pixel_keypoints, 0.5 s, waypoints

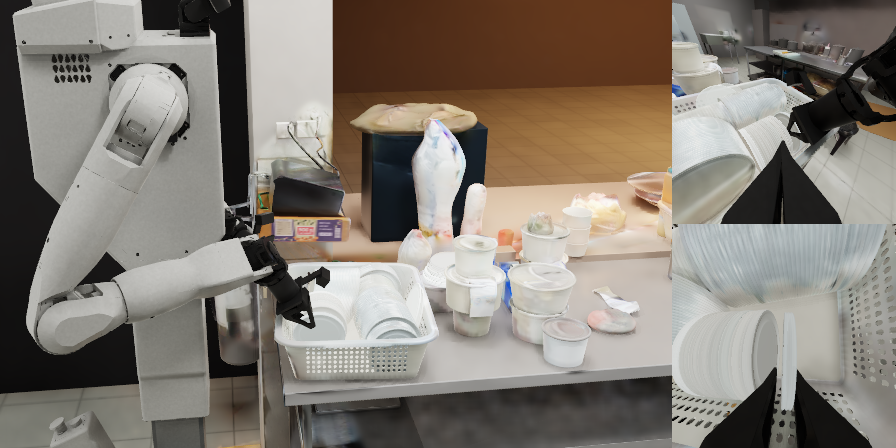R -60 224 1832, 52 74 43, 3 49 -87, 18. L -127 105 1889, 74 46 -49, -62 18 -76, 0. Camera 936, 0 -94 -34

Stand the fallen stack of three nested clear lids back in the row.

R446587499474635498474648501 L412530500
